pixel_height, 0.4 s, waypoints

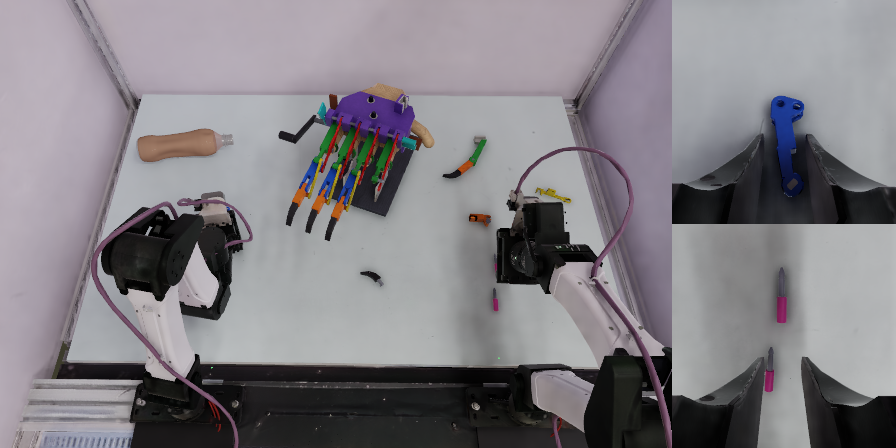R 326 894 414, 1 86 50, 100 0 -2, 29. L -265 941 561, -14 24 96, 99 0 14, 32. Camera 958, -1 86 51, 100 1 0

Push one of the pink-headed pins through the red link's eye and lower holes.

R508272064500500500501 L222221016499500501501
